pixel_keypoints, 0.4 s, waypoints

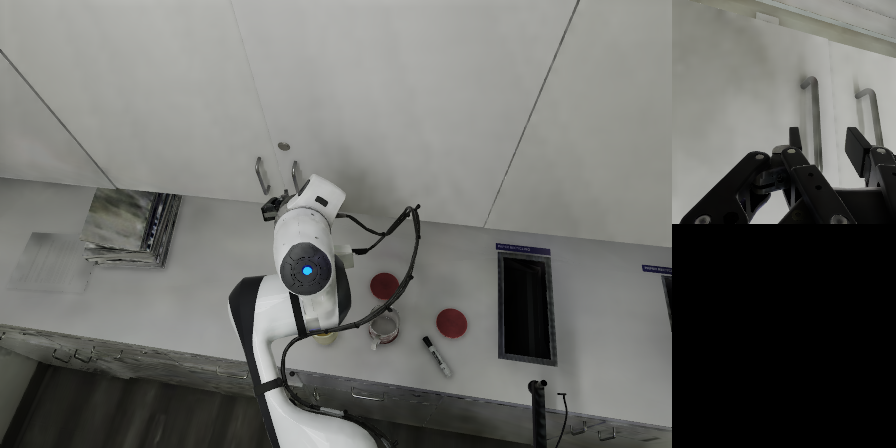R -76 -61 934, -10 -36 93, -98 20 -3, 41. Camera 1408, -7 -50 -87

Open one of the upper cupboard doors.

R463471556474440549449448549
